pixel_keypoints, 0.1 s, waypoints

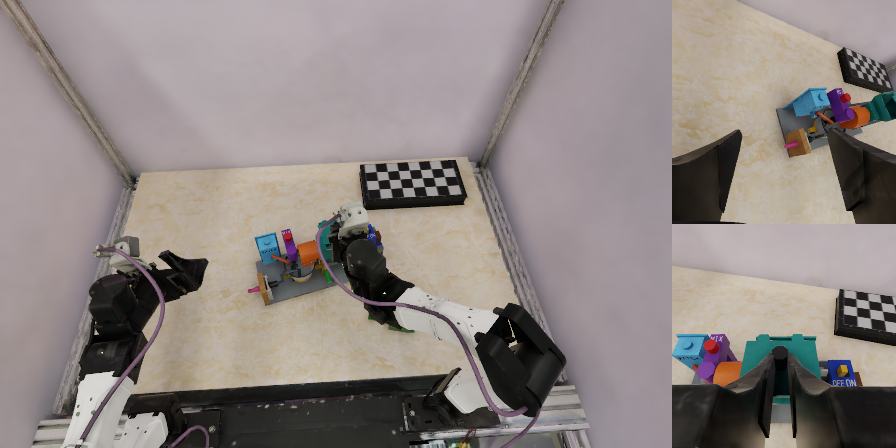R 4 11 904, -30 -71 63, 95 -24 18, 15. L -327 93 846, 16 -63 76, 87 -27 -41, 90. Camera 983, 0 -56 -83

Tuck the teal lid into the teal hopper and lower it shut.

R520574514499516516508512513 L321629500369554499333570499
